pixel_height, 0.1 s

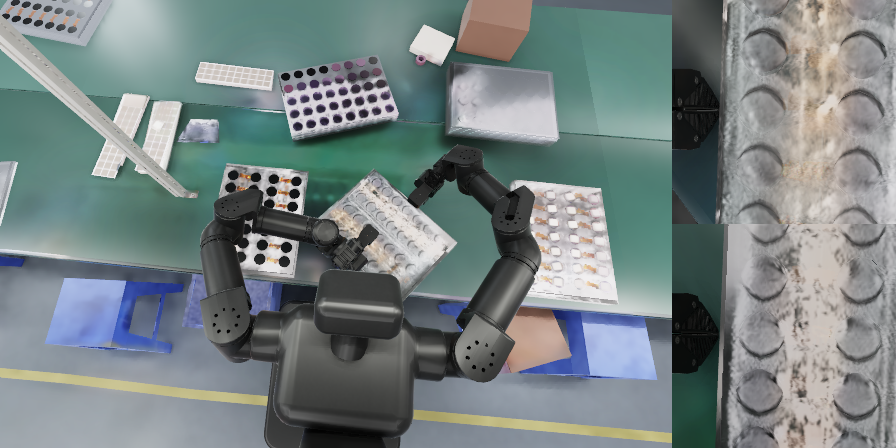R 325 1163 473, -2 100 -3, -72 0 69, 0. L 69 1163 217, 3 100 2, 72 0 -69, 0. Camera 1177, 1 95 31, 100 -1 0

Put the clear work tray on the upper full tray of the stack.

R417201013500500500500 L351266013500500501500
